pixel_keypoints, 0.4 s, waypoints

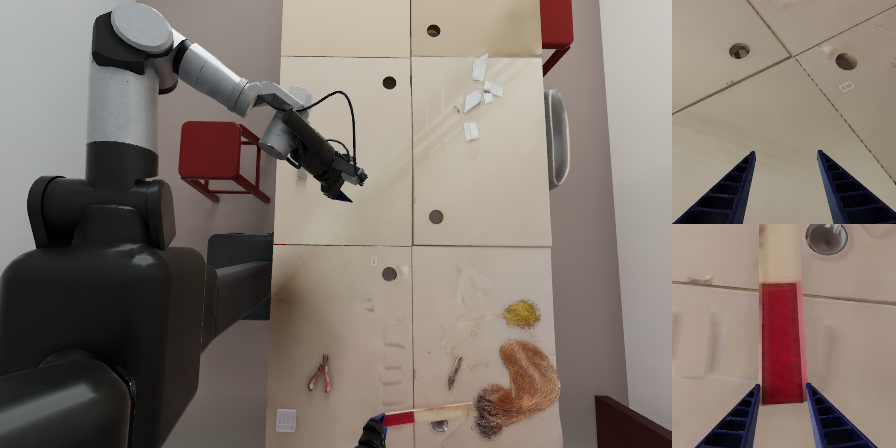R 154 631 803, 53 1 85, 12 99 -8, 41. L 57 -93 741, 63 43 65, -52 85 -7, 55. Camera 914, 0 -8 -100

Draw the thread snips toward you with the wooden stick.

R532840501548788500549808502 L493418500512471500527435500
